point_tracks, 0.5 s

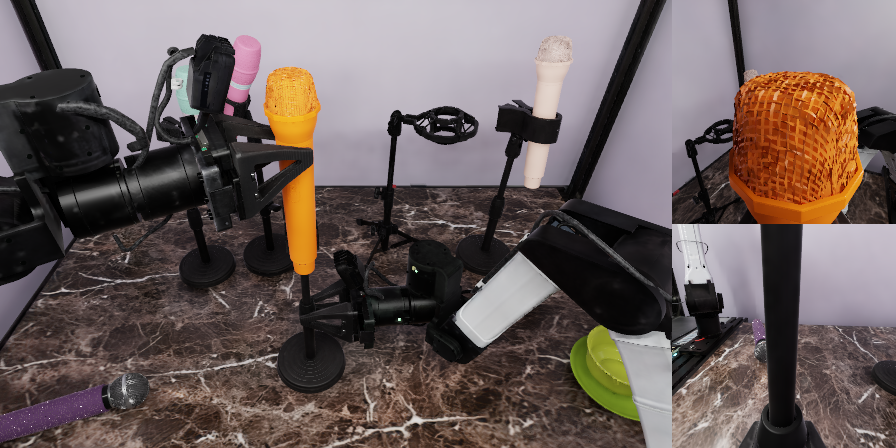R -40 129 660, -100 7 -4, -8 -64 77, 24. L -41 -70 427, 91 -28 30, 42 59 -69, 34. Camera 648, -1 -77 -64
0: (390.4, 305.9, 0.665)
1: (309.2, 324.8, 0.643)
2: (308.3, 300.7, 0.677)
10: (161.4, 182.7, 0.390)
11: (302.5, 164.2, 0.408)
12: (282.4, 137.0, 0.446)

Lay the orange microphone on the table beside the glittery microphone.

0: (392.0, 314.5, 0.672)
1: (311.9, 329.3, 0.662)
2: (311.4, 318.9, 0.678)
10: (133.8, 112.5, 0.344)
11: (286.8, 86.5, 0.374)
12: (278.7, 77.6, 0.387)
